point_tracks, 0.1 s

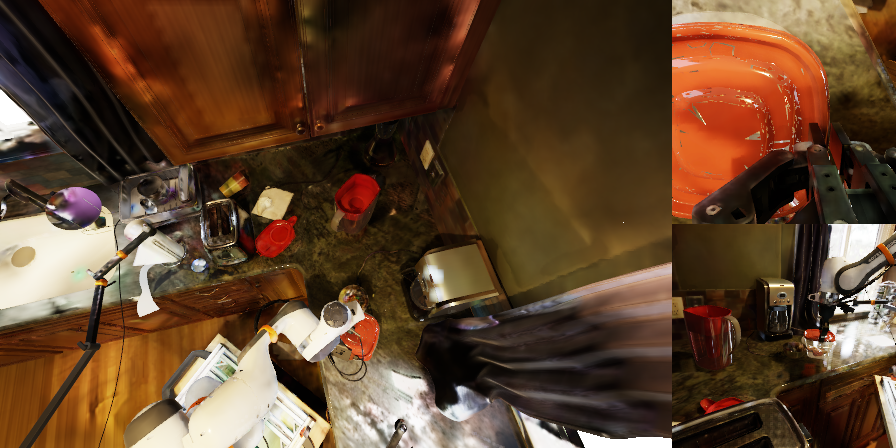R 4 374 1150, 1 38 92, -94 -31 14, 9. Camera 1324, 0 -41 -91
0: (336.6, 323.0, 1.039)
1: (340.7, 327.3, 1.147)
2: (333.2, 324.4, 1.152)

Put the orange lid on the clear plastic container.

0: (337.1, 323.1, 1.043)
1: (340.0, 327.0, 1.153)
2: (334.9, 325.0, 1.156)
